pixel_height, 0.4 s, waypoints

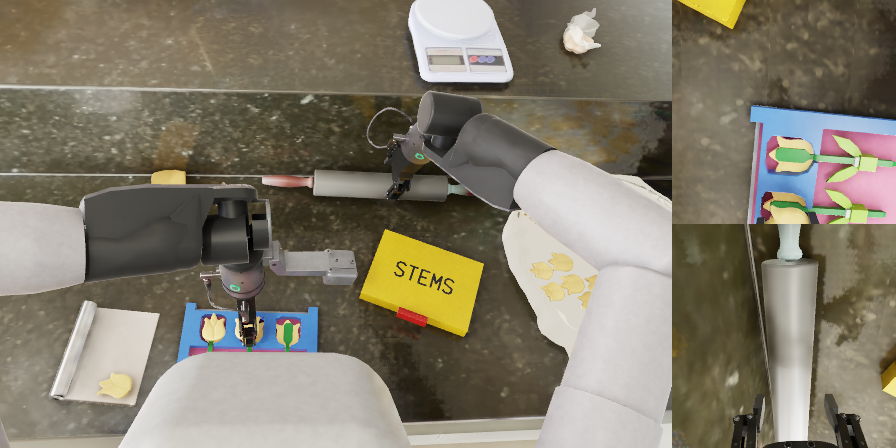R 169 765 638, -17 93 33, -2 34 -94, 57. L -63 805 358, 0 100 -1, 14 -1 -99, 42. Camera 846, 7 82 57, 100 -9 0

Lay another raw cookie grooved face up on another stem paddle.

R390177081500500500501 L250324041500500501498
